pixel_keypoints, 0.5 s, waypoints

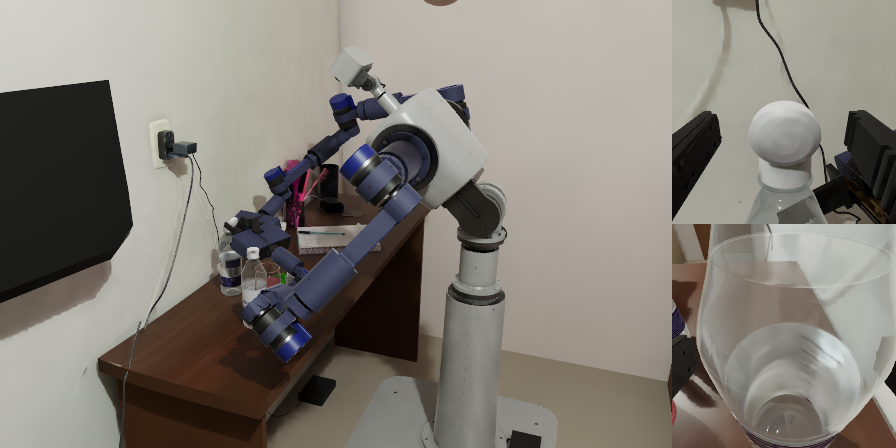R -302 73 1878, -47 59 -66, -87 -17 47, 77. L -283 -2 1815, -73 -49 47, 64 -26 72, 55. Base. Camera 847, 0 -94 -34

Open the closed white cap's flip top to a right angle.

R428470510418508511395500509 L442492485418468489398479482 B500500501
